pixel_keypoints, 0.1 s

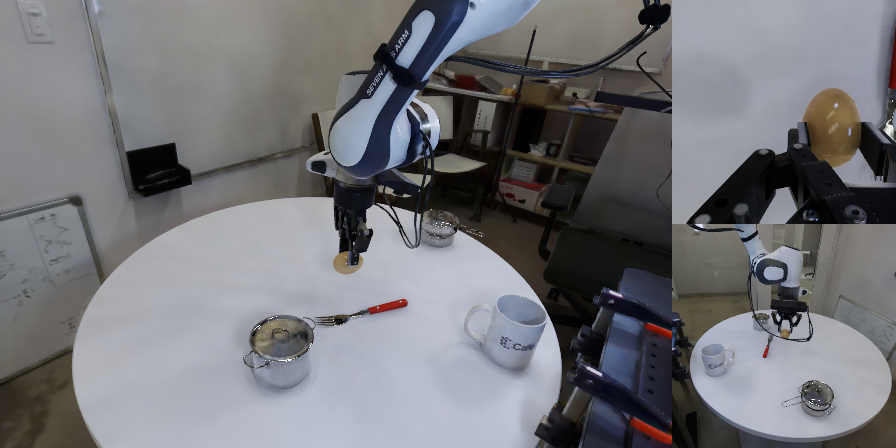R 24 62 780, -6 88 47, 36 46 -81, 42. Camera 513, 5 -88 -47

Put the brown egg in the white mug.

R562448424551533411555542451
